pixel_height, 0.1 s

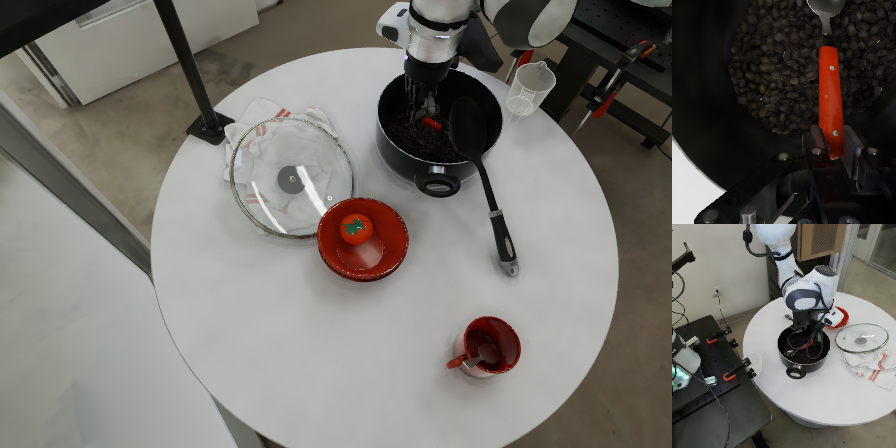R 147 649 555, 0 100 -1, 20 -1 -98, 17. Camera 758, 0 90 45, 100 1 0

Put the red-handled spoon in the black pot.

R401133065500500500484
